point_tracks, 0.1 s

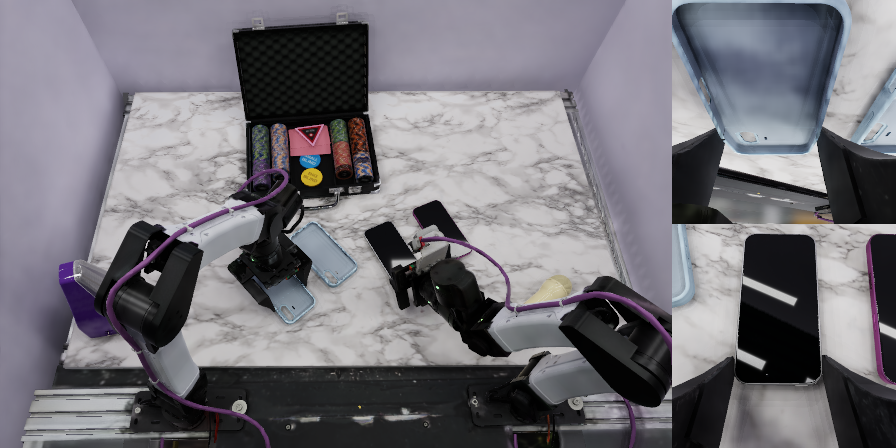R 148 98 1013, -41 -46 79, 88 -41 23, 71. L -101 135 996, 4 54 84, 74 -58 34, 75. Camera 954, 0 -50 -87
0: (443.4, 307.4, 0.919)
1: (389.5, 282.4, 1.003)
2: (427.9, 262.9, 1.024)
10: (277.1, 263.3, 0.895)
11: (303.6, 277.3, 1.012)
12: (266.4, 307.0, 0.980)

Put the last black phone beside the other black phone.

0: (444.8, 310.4, 0.927)
1: (395.4, 281.1, 1.012)
2: (427.9, 265.8, 1.028)
10: (278.5, 264.5, 0.905)
11: (301.0, 279.9, 1.021)
12: (268.4, 304.8, 0.992)
